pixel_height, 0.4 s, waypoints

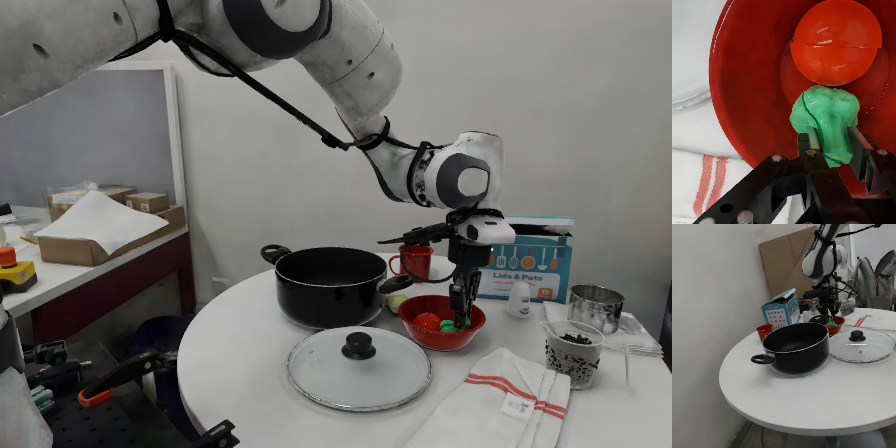R 234 391 742, -6 99 -8, 53 10 84, 25. Camera 440, 0 26 96, 100 0 0

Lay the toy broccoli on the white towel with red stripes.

R462320054500500500475
